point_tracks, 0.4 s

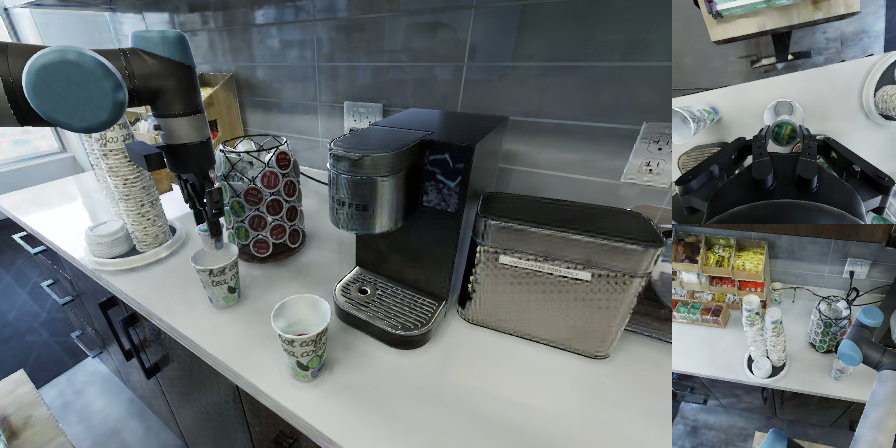R -234 -1 597, 3 87 49, -70 -33 63, 44. Camera 457, -3 -88 -48
0: (191.5, 159.9, 0.539)
1: (215.9, 229.6, 0.577)
2: (200.0, 218.1, 0.617)

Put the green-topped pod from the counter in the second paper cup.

0: (194.7, 178.4, 0.552)
1: (215.1, 242.9, 0.597)
2: (205.3, 235.3, 0.623)
